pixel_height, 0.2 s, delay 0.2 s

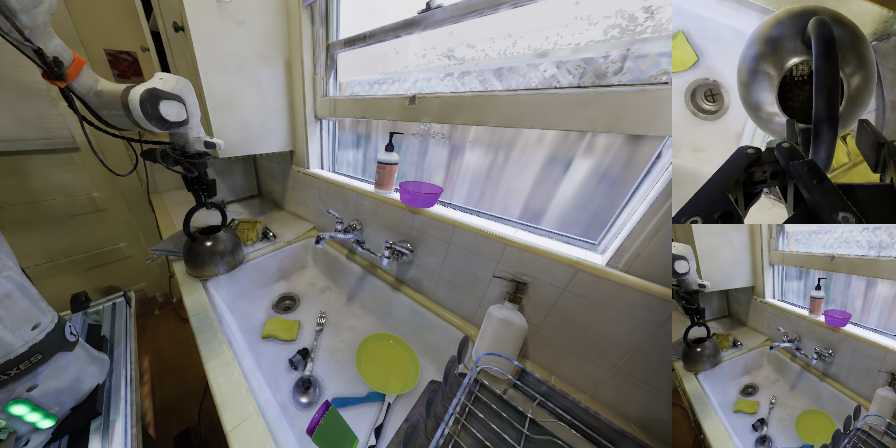R -422 270 643, -3 100 -1, -87 -2 49, 48. Camera 499, 1 46 89, 100 -1 0

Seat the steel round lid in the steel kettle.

R207196270491490500499
